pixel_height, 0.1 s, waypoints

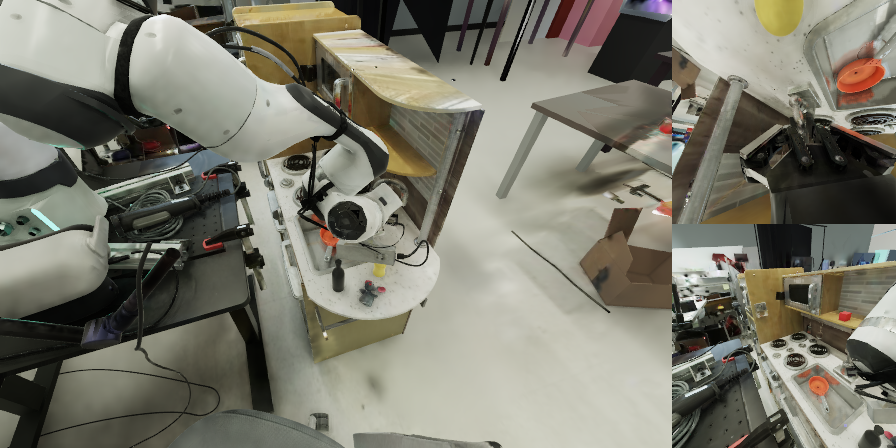R 110 576 601, 27 65 71, -96 12 26, 26. Camera 662, 0 71 70, 100 0 0

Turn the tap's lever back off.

R382216086507515515501
